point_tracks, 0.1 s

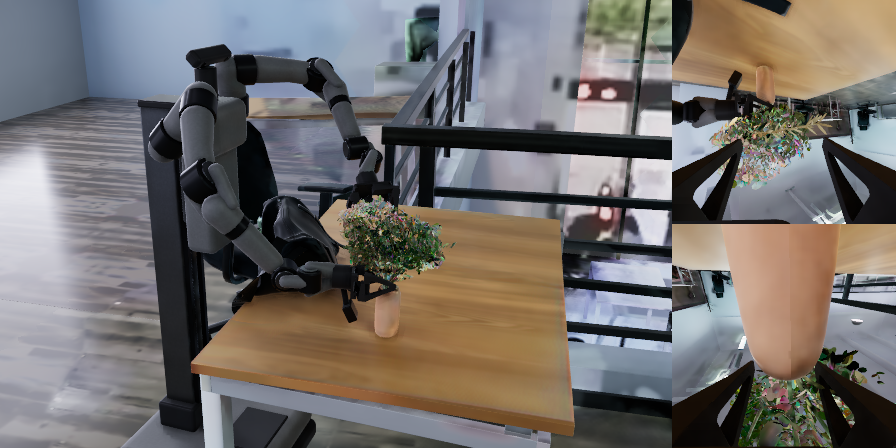R 127 131 1625, 100 7 -6, 9 -35 93, 66. L 112 -18 1808, 24 80 -55, 96 -10 26, 89. Camera 817, 0 -94 -34
0: (339.3, 276.5, 1.633)
1: (390.7, 288.6, 1.585)
2: (391.1, 273.0, 1.665)
10: (367.3, 181.4, 1.874)
11: (399.2, 215.0, 1.822)
12: (359.4, 219.2, 1.793)

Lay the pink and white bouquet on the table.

0: (339.3, 275.5, 1.632)
1: (390.9, 282.6, 1.603)
2: (391.1, 274.9, 1.643)
10: (367.3, 181.4, 1.874)
11: (399.4, 214.9, 1.822)
12: (359.2, 219.2, 1.793)
